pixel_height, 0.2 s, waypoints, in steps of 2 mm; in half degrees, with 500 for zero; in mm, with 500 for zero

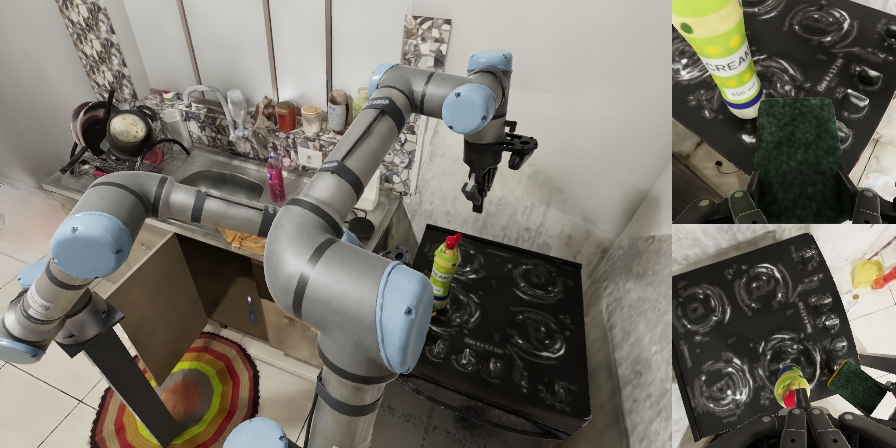R 316 543 671, 13 98 -12, -65 -1 -76, 0. L 162 783 586, 54 83 13, 20 2 -98, 66. Camera 1628, 0 66 75, 100 0 0

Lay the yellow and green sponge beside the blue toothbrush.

R478207543500500500500 L370299388504474508459
